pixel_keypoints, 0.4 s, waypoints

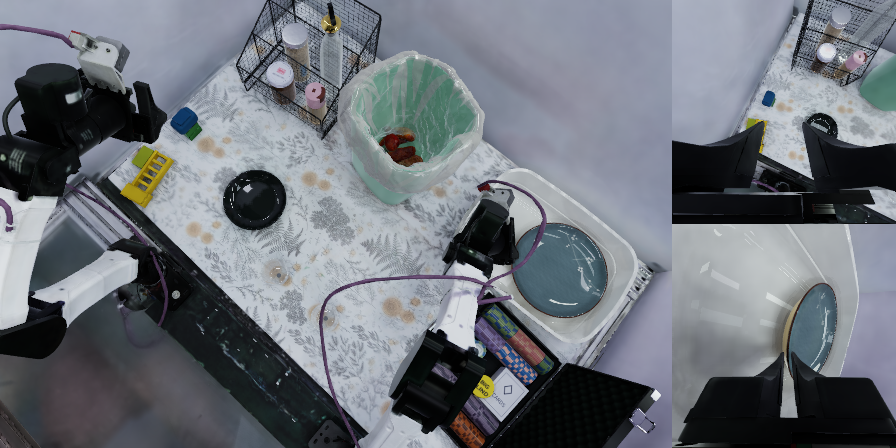R 399 63 928, 77 -9 63, 64 7 -77, 11. L -342 -205 735, 25 -62 74, 96 28 -8, 59. Camera 963, 0 -24 -97

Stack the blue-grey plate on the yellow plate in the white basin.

R648553490668540494685543488 L266377500332339500290320500
